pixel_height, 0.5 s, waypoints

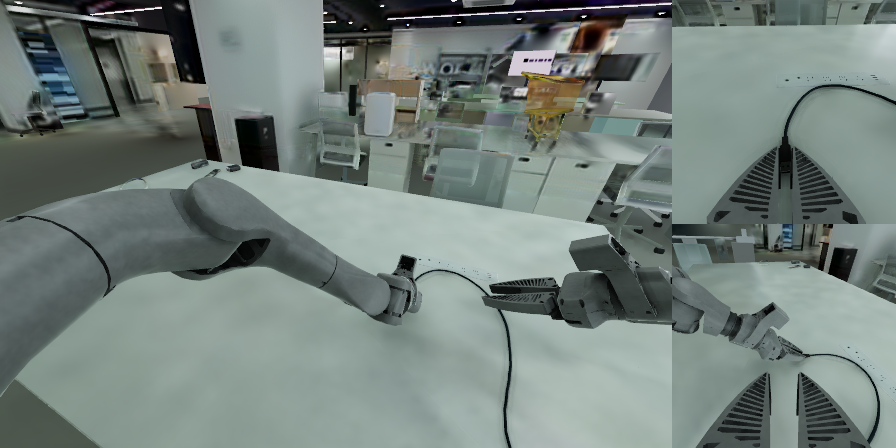R 327 402 409, -59 57 58, 69 -2 72, 35. L 215 585 601, 34 64 69, 90 0 -44, 15. Base. Camera 606, 0 50 87, 100 -1 0

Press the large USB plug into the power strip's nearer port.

R494295204500500500501 L407284059501503501485
